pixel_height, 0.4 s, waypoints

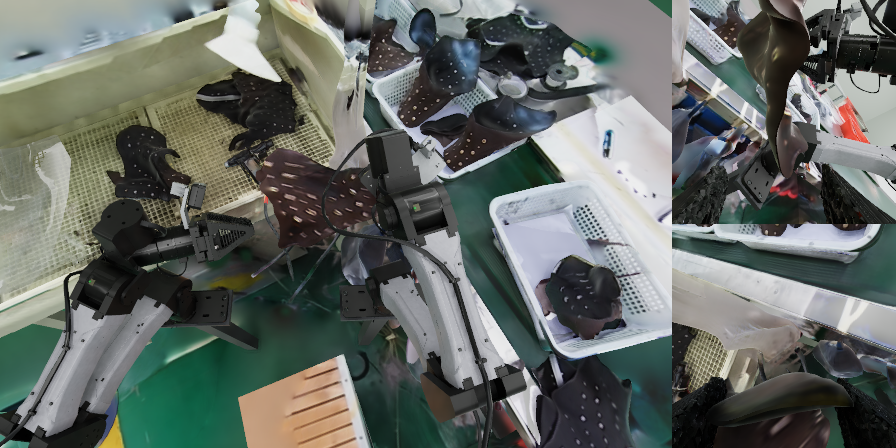R 106 587 365, 10 74 67, 69 43 -58, 67. L -165 586 263, 94 16 31, 32 -75 -58, 56. Camera 880, 0 91 42, 100 0 0

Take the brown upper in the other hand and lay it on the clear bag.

R390180293500500500460 L266214297500498497501
